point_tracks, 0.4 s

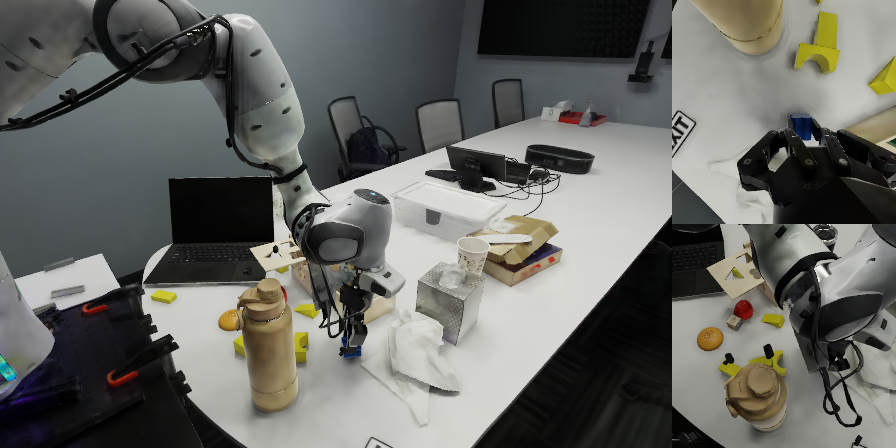R 29 258 822, -11 90 42, -15 -43 89, 36. Camera 630, -1 -90 -44
0: (356.5, 297.1, 0.771)
1: (351.9, 351.4, 0.797)
2: (347.2, 333.2, 0.847)

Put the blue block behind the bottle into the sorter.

0: (355.7, 263.4, 0.742)
1: (349.2, 315.0, 0.784)
2: (347.6, 308.9, 0.801)
